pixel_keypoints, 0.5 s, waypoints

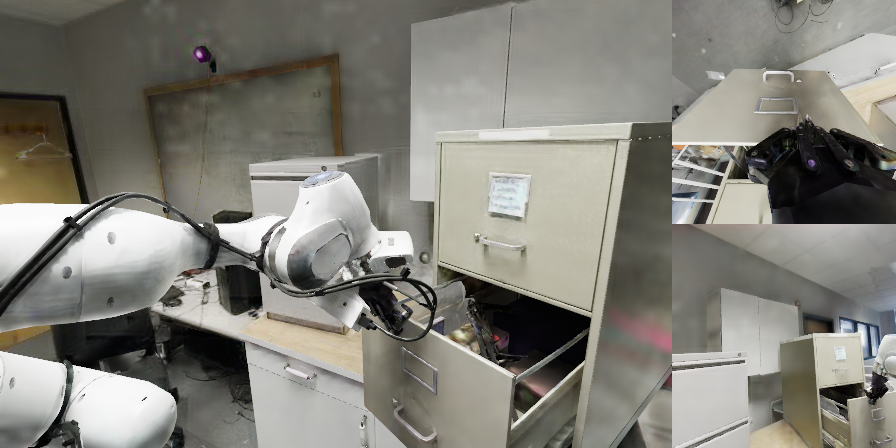R 114 204 659, 39 79 47, -58 -18 79, 10. Camera 768, -4 -97 -25

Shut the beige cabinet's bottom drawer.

R575571596600630596591624587
